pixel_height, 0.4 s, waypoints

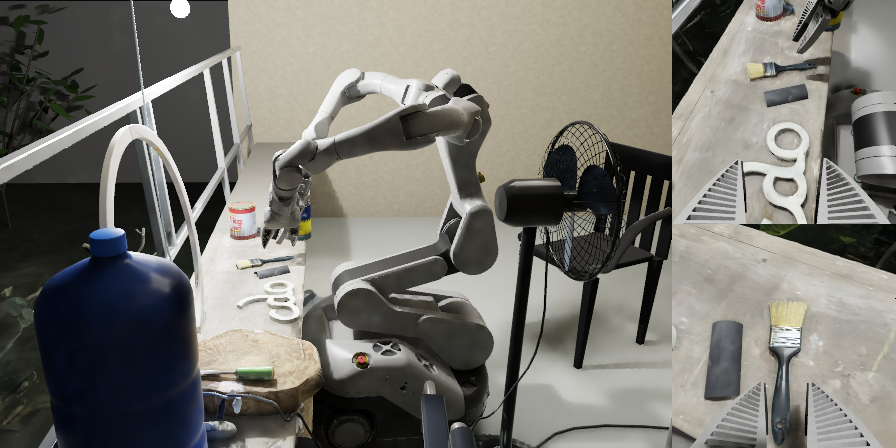R -211 788 2013, -38 91 -18, -42 0 91, 40. L -171 669 1670, -14 83 54, 97 1 24, 76. Camera 877, 0 34 94, 100 0 0

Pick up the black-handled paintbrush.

R269257021500506500499 L279243208500500500501
